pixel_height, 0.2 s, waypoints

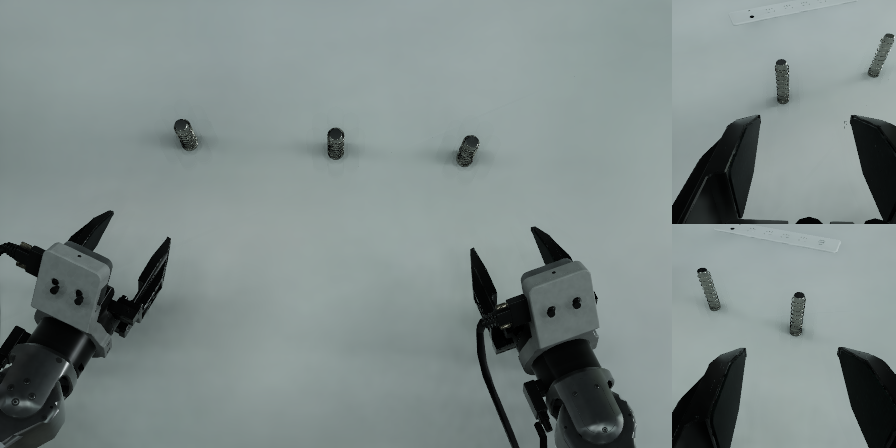R 145 868 156, -31 35 88, 94 1 33, 52. L -171 869 168, 40 36 85, 91 0 -42, 51. Camera 969, 0 98 20, 100 0 0

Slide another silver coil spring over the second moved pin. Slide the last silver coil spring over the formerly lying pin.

R512253098499501500501 L134236100500500500501
